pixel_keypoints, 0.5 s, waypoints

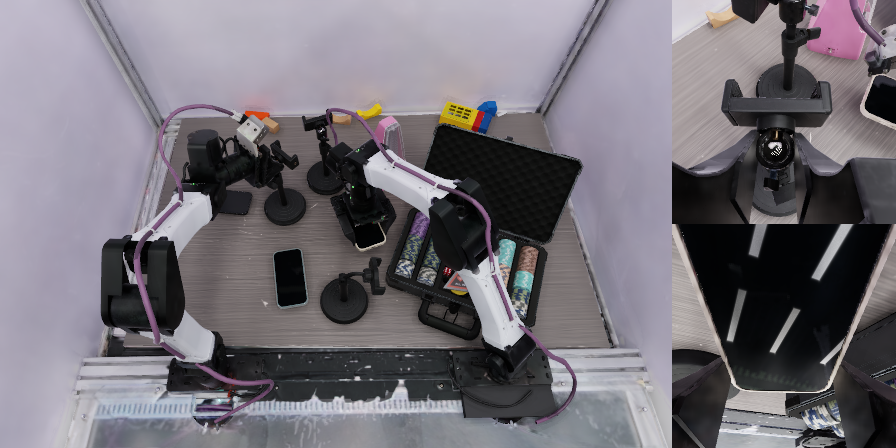R 77 24 1023, 4 49 87, 94 -32 14, 75. L -141 -143 974, 68 -44 59, 71 60 -38, 26. Camera 965, -3 -50 -87

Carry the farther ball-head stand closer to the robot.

R533476500521520503542509497 L392419460440394468434387459
